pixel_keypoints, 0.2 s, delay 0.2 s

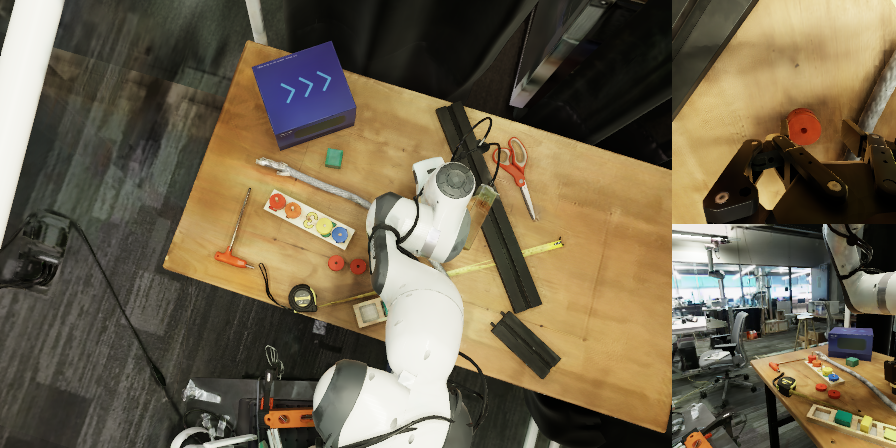R 207 -16 1370, 1 17 98, -49 86 -15, 56. Camera 1374, 0 -17 -99

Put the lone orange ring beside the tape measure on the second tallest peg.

R598469503597466503583504503
